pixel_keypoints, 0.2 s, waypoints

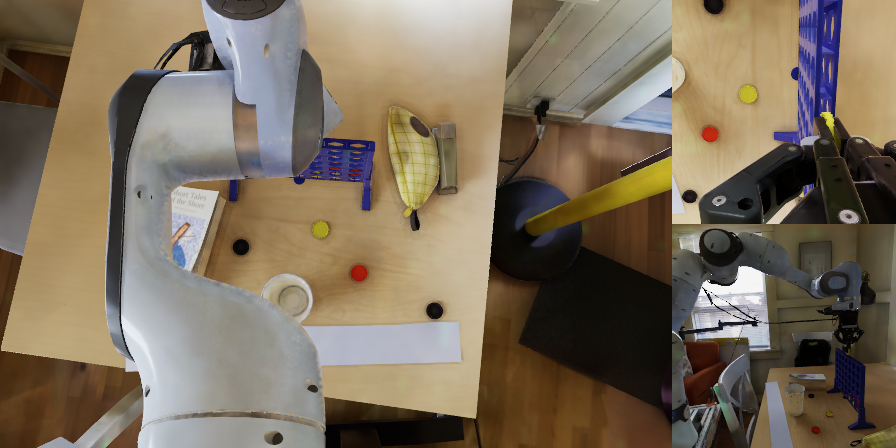R -69 -128 728, 0 17 98, 7 -98 17, 6. Camera 968, 0 -16 -99

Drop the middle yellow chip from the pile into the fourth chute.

R443325516451382515453363513
